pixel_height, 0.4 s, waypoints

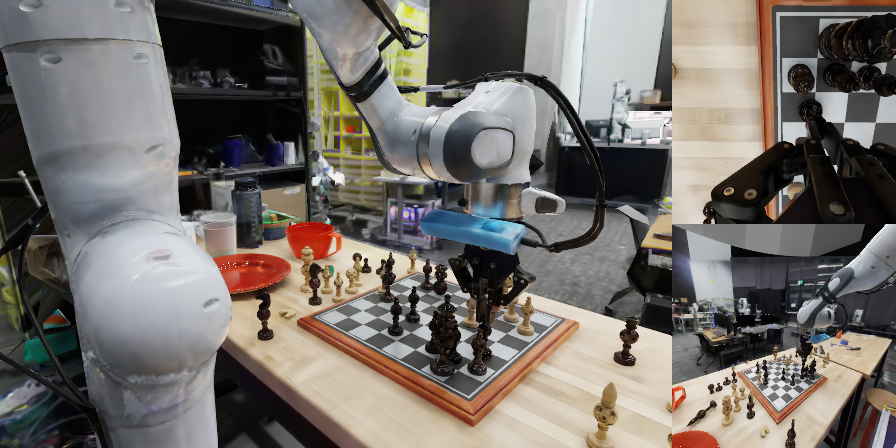R 229 304 592, 0 100 0, -66 0 75, 8. Camera 395, 0 25 97, 100 1 0

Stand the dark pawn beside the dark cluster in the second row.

R480257185500501500492
